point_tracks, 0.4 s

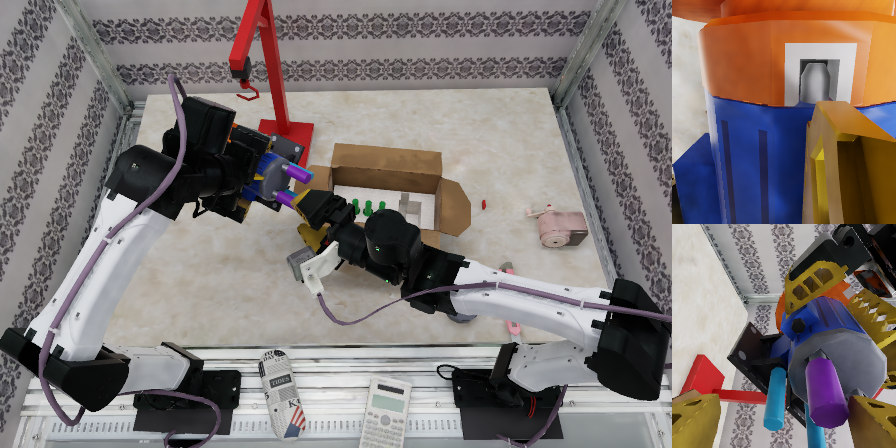R -57 -14 768, -81 -41 41, -9 -61 -79, 63. L -134 -81 779, 32 -11 94, 35 -91 -22, 86. Camera 956, -2 -49 -87
0: (362.9, 247.4, 0.719)
1: (304.8, 230.8, 0.801)
2: (297.0, 199.1, 0.736)
10: (213.9, 175.5, 0.666)
11: (265.0, 144.3, 0.767)
12: (244.7, 204.1, 0.791)

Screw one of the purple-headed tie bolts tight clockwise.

0: (359.5, 238.7, 0.710)
1: (298.9, 221.9, 0.787)
2: (292.4, 189.7, 0.722)
10: (213.9, 175.5, 0.666)
11: (261.0, 155.9, 0.772)
12: (248.5, 193.1, 0.787)
